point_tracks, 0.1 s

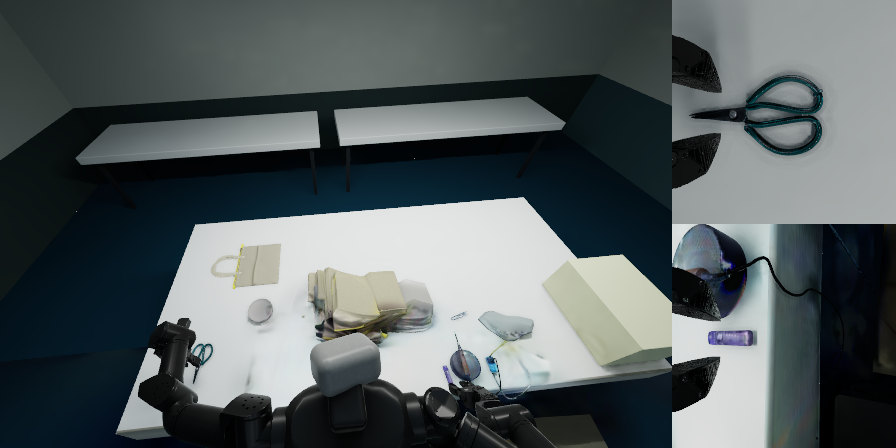R 510 681 1102, -3 26 96, -99 11 -6, 36. L -657 645 1184, 2 71 70, 100 -3 0, 42. Camera 1349, -3 -68 -73
0: (471.2, 394.7, 0.987)
1: (462.4, 383.2, 1.104)
2: (449.8, 385.2, 1.101)
10: (180.3, 356.0, 1.100)
11: (198.7, 365.1, 1.184)
12: (185.3, 365.5, 1.184)

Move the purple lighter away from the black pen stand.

0: (469.5, 394.4, 1.000)
1: (461.1, 383.0, 1.118)
2: (448.3, 385.0, 1.114)
10: (180.3, 355.9, 1.100)
11: (198.7, 365.1, 1.184)
12: (185.2, 365.4, 1.184)
